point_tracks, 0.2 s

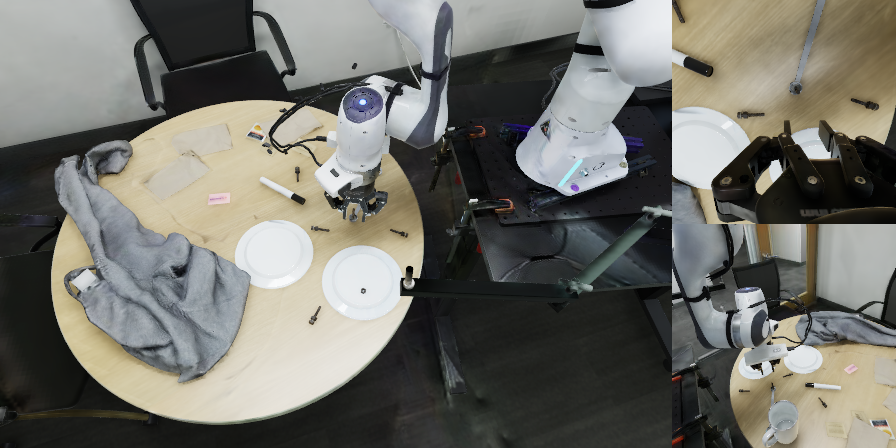R 43 -21 1010, -1 52 85, 99 14 -8, 41. Camera 925, 0 -53 -85
0: (356.8, 184.2, 0.908)
1: (341.6, 213.1, 1.013)
2: (367.4, 216.7, 1.008)

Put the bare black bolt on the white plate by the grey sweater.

0: (357.8, 175.4, 0.930)
1: (343.3, 205.4, 1.034)
2: (368.3, 208.3, 1.029)
